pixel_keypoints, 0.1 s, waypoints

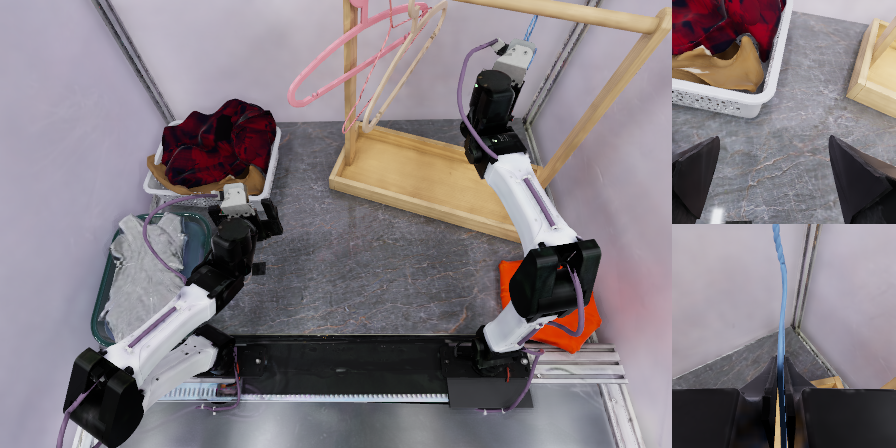R 363 -287 830, 55 -70 45, 83 43 -35, 4. L -190 -30 922, 0 -73 68, 98 -12 -13, 84. Camera 967, -4 -49 -87

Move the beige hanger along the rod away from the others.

R648363497667305487675310491 L415531466447464457404467460
